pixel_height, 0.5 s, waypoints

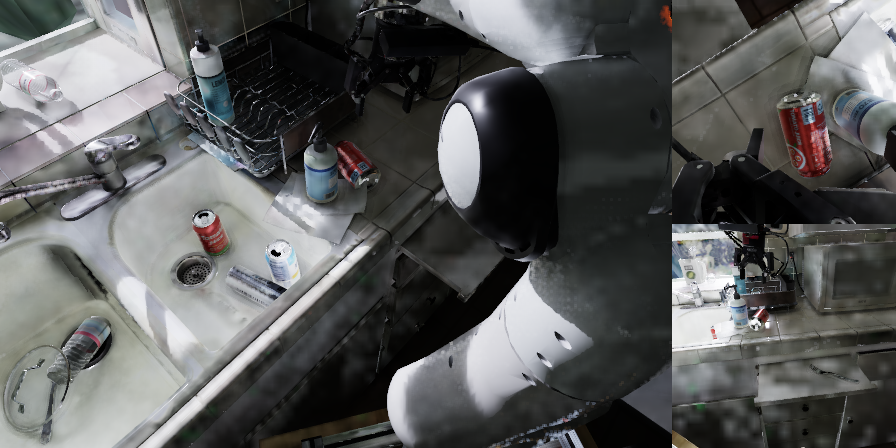R 80 500 671, -11 99 -13, -95 -14 -26, 87. Camera 709, -1 77 63, 100 1 0

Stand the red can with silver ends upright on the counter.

R353131096476469507500
